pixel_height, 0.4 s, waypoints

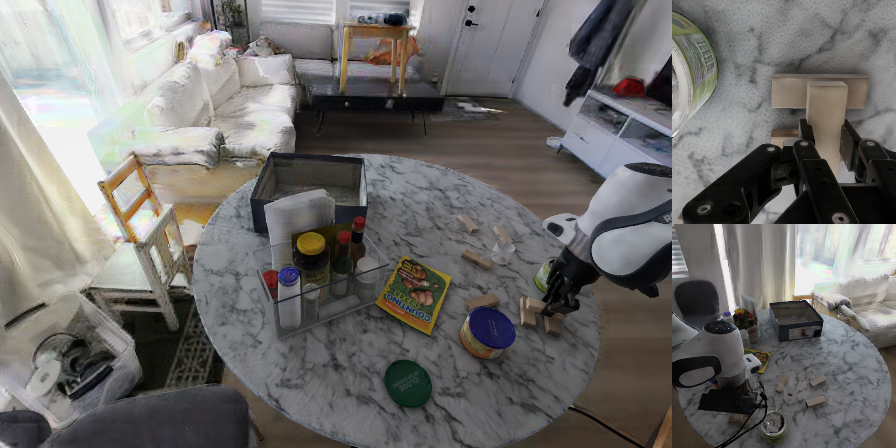R 495 560 440, 0 100 0, -37 0 -93, 24. Camera 604, 4 63 78, 100 -6 0

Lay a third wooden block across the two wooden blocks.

R545310033499500500476
